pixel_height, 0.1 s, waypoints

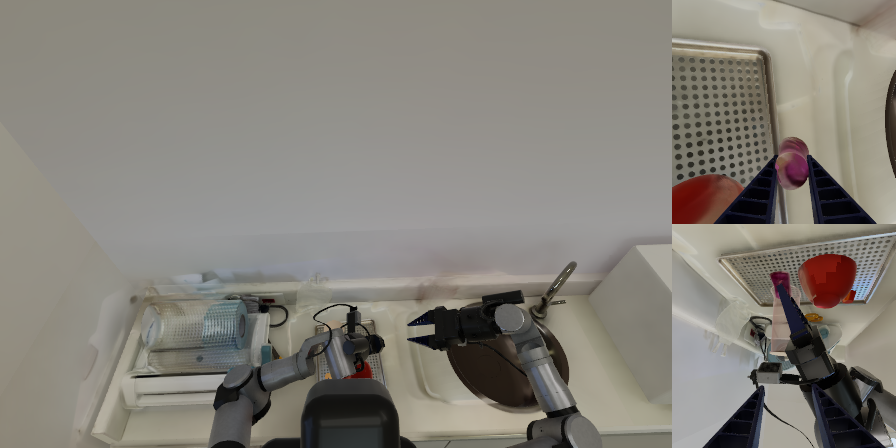R 187 967 483, -79 59 18, -14 11 -98, 42. L 93 1111 516, 43 76 48, 88 -48 -2, 26. Camera 1191, -2 72 69, 100 3 0

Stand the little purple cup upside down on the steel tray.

R411332224500501500499 L374345073497500508493
